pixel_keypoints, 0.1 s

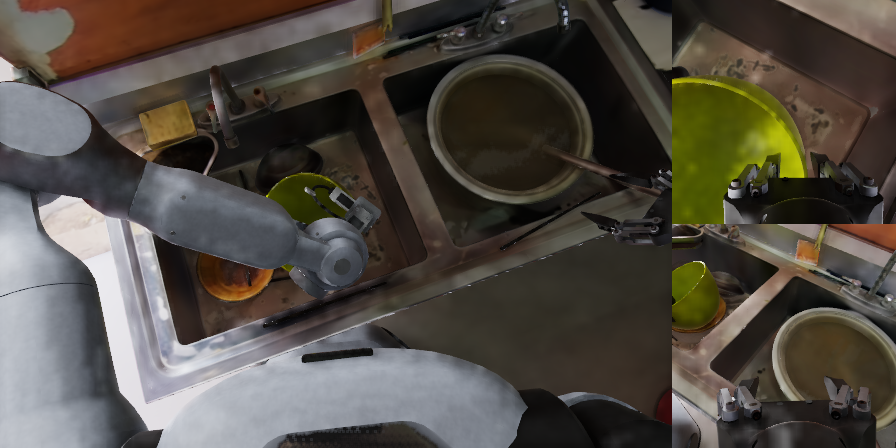R 410 -44 667, -45 -30 84, 64 -77 7, 75. L 26 49 867, 12 4 99, 78 61 -11, 35. Camera 814, 0 -28 -96

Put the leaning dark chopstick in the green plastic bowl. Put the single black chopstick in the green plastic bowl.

R830482536737503539757432536 L506541440524556447499528449
